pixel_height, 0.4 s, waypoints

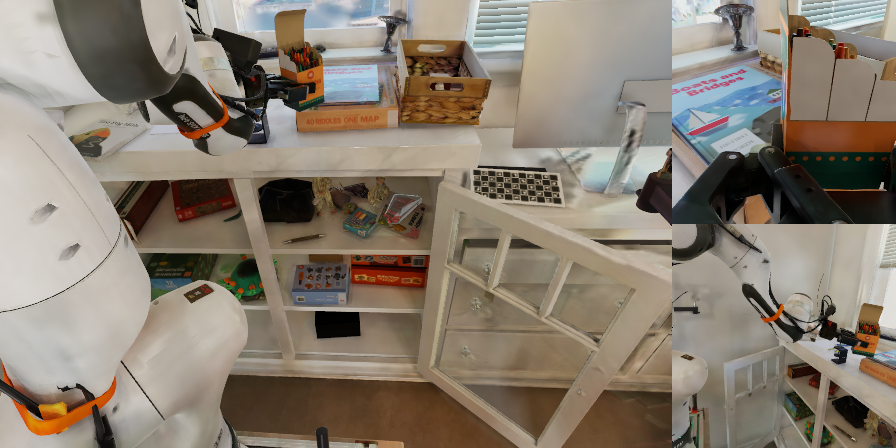R -95 322 860, 71 21 68, 69 2 -72, 57. Camera 853, -4 64 76, 100 7 0

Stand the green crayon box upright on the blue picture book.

R350057539502466496499
